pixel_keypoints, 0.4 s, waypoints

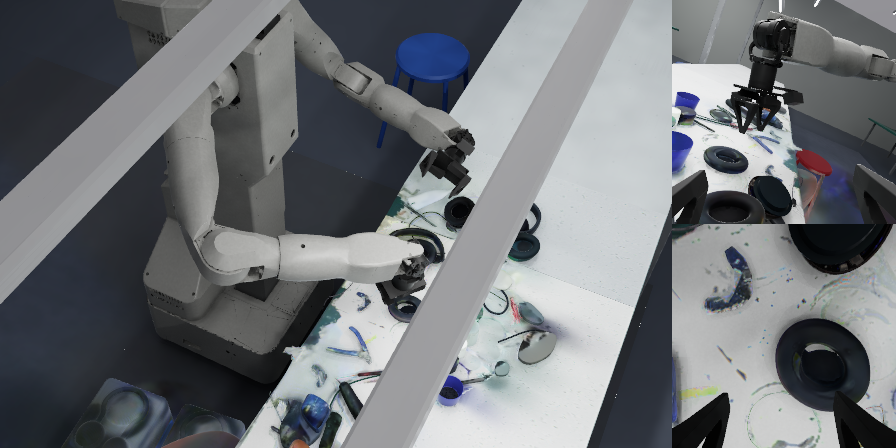R 152 180 2118, -12 47 87, 89 -34 31, 63. L 274 -106 2239, -40 57 -72, -80 -60 -4, 89. Base. Camera 1813, 0 -65 -76

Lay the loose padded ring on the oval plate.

R570589505550626506572611504 L615406500584422500618460500 B500500500
